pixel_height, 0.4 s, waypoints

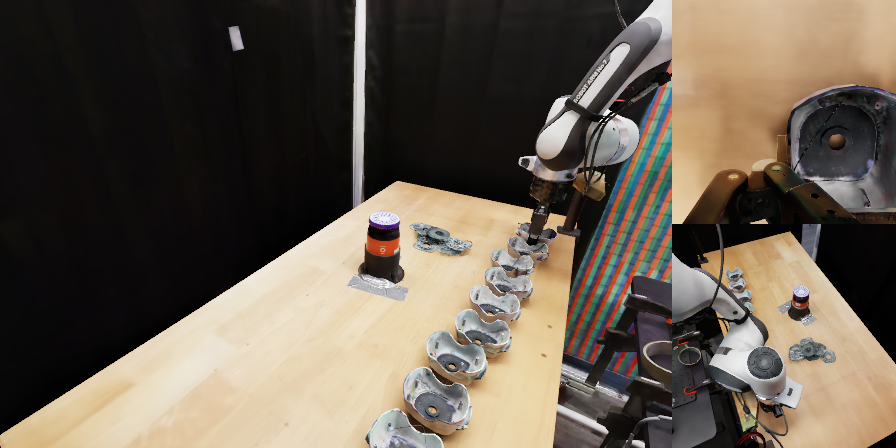R 511 421 740, 1 100 0, -58 1 -81, 65. Camera 442, 0 46 89, 100 0 0

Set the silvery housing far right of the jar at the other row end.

R533238018500499501515
